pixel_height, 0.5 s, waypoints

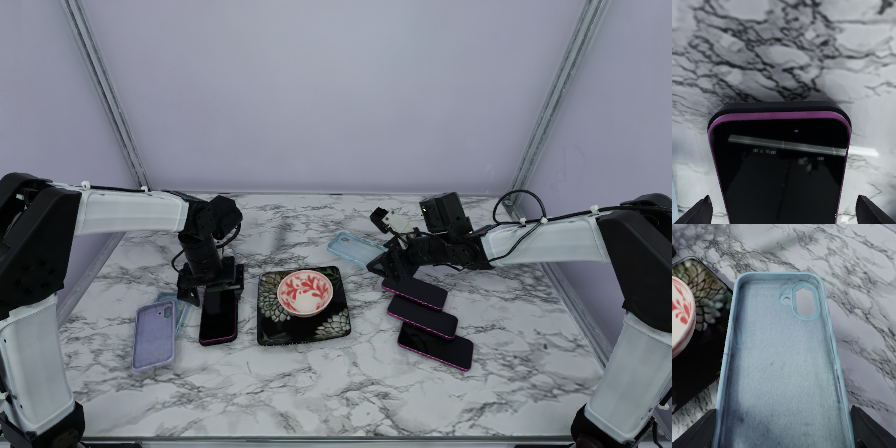R 107 549 548, -66 61 44, 56 1 83, 75. L -246 617 487, 2 100 3, 98 -3 19, 84. Camera 652, 1 64 77, 100 -2 0

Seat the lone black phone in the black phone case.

R381257103500500500480 L216301041496498499496
